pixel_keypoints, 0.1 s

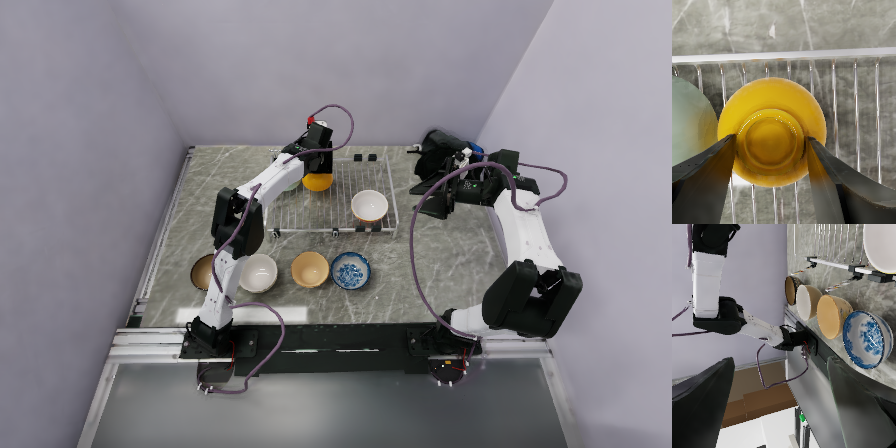R 206 -66 722, -89 -17 43, 31 48 82, 78. L -65 -196 975, 1 -28 96, 100 3 -1, 57. Camera 855, 2 -51 -86

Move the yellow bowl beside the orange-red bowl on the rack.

R626465534575441550578466519 L478419501488415502473414501
